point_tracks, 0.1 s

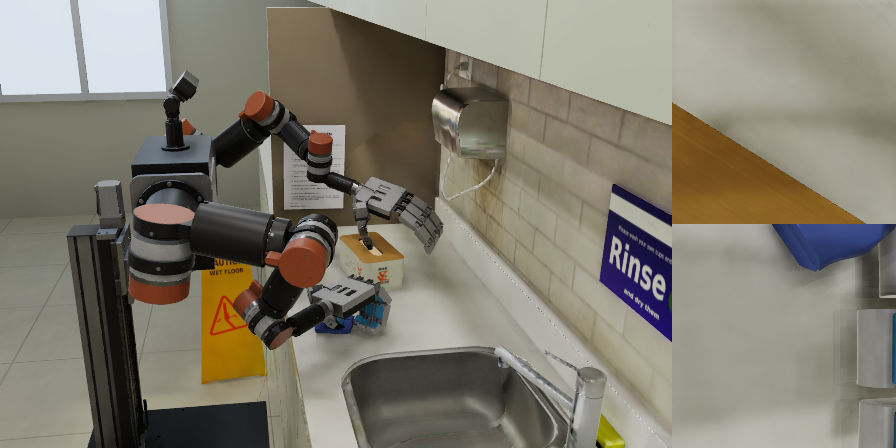R 35 254 1718, 12 88 46, -96 22 -16, 14, tips -100 -75 129, -95 -106 132, -61 -107 117, -37 -124 115. L 153 48 1977, 13 74 66, 99 -8 -11, 144, tips -104 36 147, -158 206 126, -126 220 127, -95 235 127. Camera 840, 0 -94 -34
0: (344.3, 285.1, 1.663)
1: (356.4, 323.5, 1.721)
2: (343.2, 326.8, 1.715)
3: (-0.100, -0.075, 0.129)
4: (-0.095, -0.106, 0.132)
5: (-0.061, -0.107, 0.117)
6: (-0.037, -0.124, 0.115)
10: (385.4, 209.4, 1.897)
11: (417.6, 238.4, 1.967)
12: (360.7, 242.9, 1.986)
13: (-0.104, 0.036, 0.147)
14: (-0.158, 0.206, 0.126)
15: (-0.126, 0.220, 0.127)
16: (-0.095, 0.235, 0.127)

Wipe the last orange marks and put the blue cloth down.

0: (347.1, 282.9, 1.671)
1: (356.3, 323.8, 1.722)
2: (343.2, 326.3, 1.716)
4: (-0.095, -0.105, 0.132)
10: (385.3, 209.4, 1.897)
11: (417.6, 238.3, 1.967)
12: (360.6, 242.8, 1.986)
13: (-0.104, 0.037, 0.147)
14: (-0.158, 0.207, 0.126)
16: (-0.095, 0.236, 0.126)
